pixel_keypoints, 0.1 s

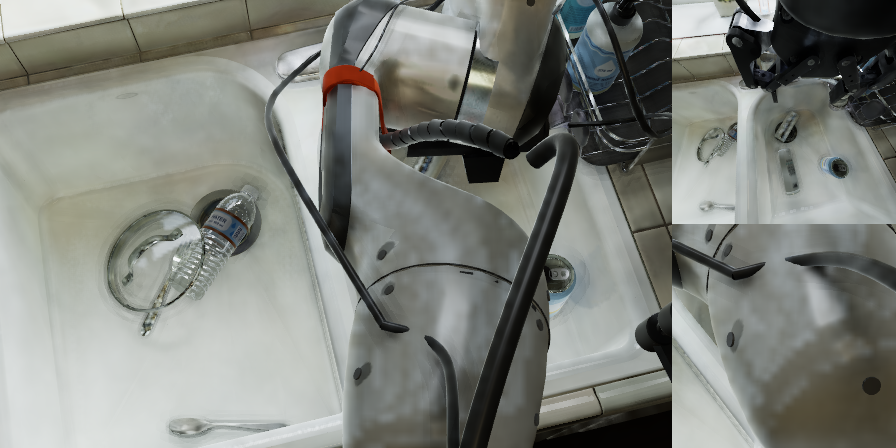R 133 -124 948, -2 26 97, 100 -3 3, 88. Camera 1001, 0 -35 -94

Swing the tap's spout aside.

R657233507590307506682302507
